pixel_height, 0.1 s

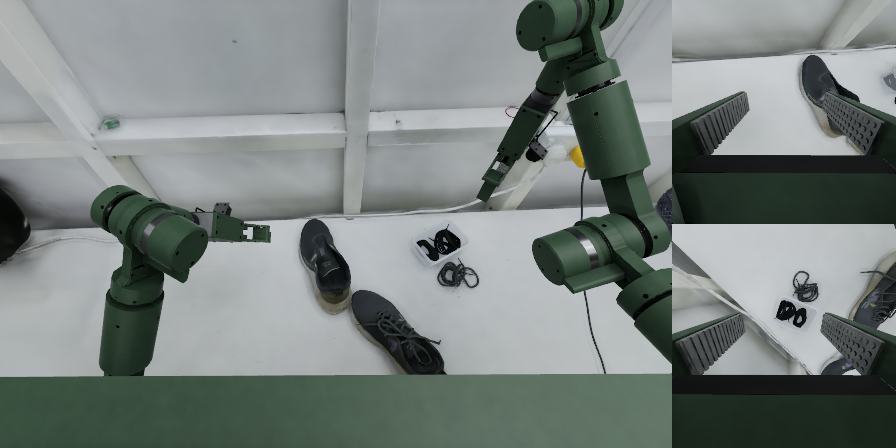R 337 520 468, 0 100 0, -64 0 -77, 85. L -192 593 385, 17 87 46, 98 -14 -11, 85. Base. Head 0 55. Camera 787, 0 82 58, 100 0 0

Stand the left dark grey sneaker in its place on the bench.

R491187267500500500500 L263239187495498498500 B500500500 E500499
